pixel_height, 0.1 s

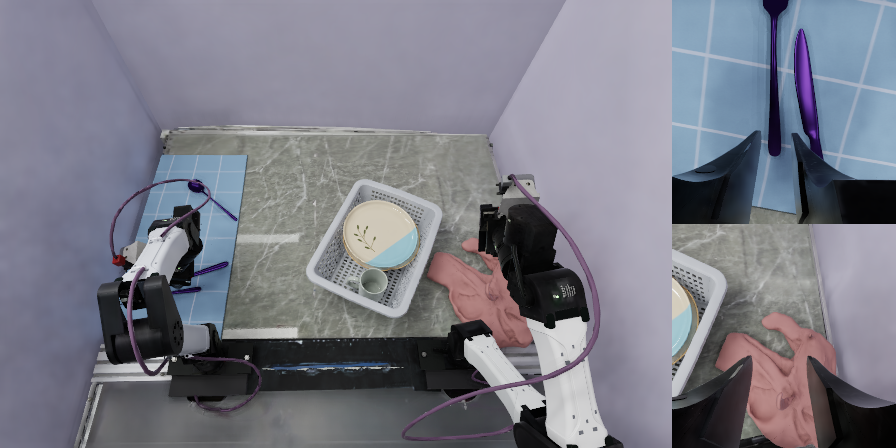R 352 653 377, 21 47 86, 96 -25 -10, 45. L -393 896 350, -60 79 -12, -18 2 98, 25. Camera 970, 2 86 50, 100 -2 0

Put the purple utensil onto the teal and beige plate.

R500228317500500500501 L176282068499500499501
